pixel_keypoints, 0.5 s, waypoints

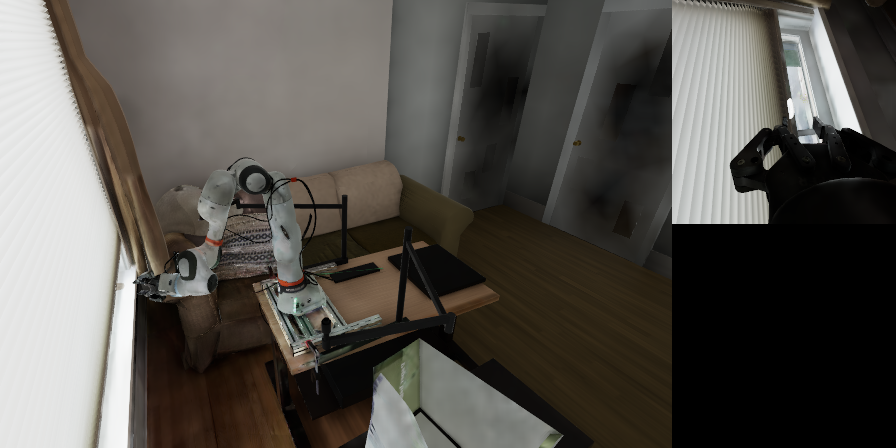R -791 254 1424, -96 9 26, 20 89 42, 49. Camera 1362, 0 -89 -46

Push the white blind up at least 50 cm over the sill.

R309591513281581510289604513
